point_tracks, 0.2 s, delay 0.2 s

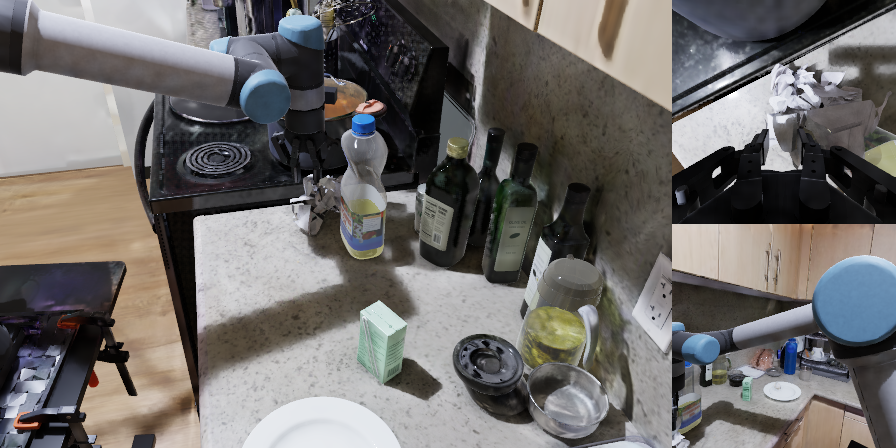R -59 -100 1133, 0 80 60, 97 13 -18, 30. Camera 719, 0 -80 -60
0: (304.8, 119.4, 1.061)
1: (294.6, 172.6, 1.137)
2: (318.9, 175.6, 1.128)

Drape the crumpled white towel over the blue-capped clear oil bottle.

0: (305.4, 121.9, 1.063)
1: (295.2, 174.9, 1.139)
2: (319.4, 177.9, 1.130)
